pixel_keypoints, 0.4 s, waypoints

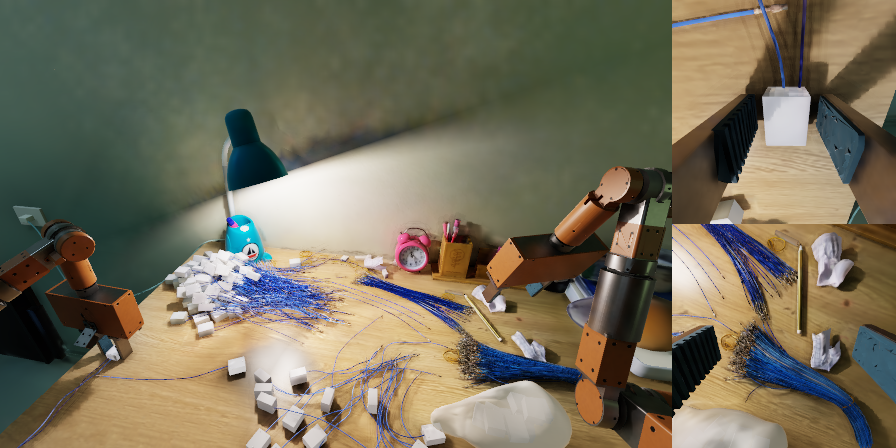R 348 134 635, -8 65 76, 98 -8 17, 88. L -471 268 685, 0 88 48, -97 -11 20, 39. Base. Camera 574, 0 -88 -47

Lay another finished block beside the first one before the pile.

R708550500 L259601485266664484294670488 B500500500
